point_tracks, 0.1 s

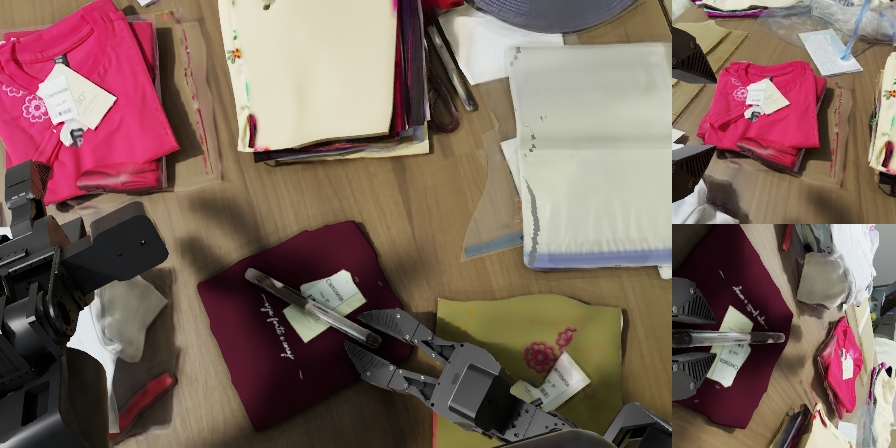R 33 131 821, -75 -29 59, 47 -86 18, 29. L -287 -23 714, -27 -45 85, 30 80 52, 59. Camera 860, 0 -20 -98
0: (451.4, 378.9, 0.750)
1: (354.3, 354.4, 0.816)
2: (373.9, 317.0, 0.825)
10: (44.2, 258.9, 0.612)
11: (73.3, 232.0, 0.735)
12: (33.5, 168.4, 0.694)

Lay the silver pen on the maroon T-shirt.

0: (451.3, 379.1, 0.750)
1: (354.1, 354.7, 0.816)
2: (374.2, 316.6, 0.825)
10: (44.2, 258.8, 0.612)
11: (73.5, 232.3, 0.735)
12: (33.3, 168.0, 0.693)
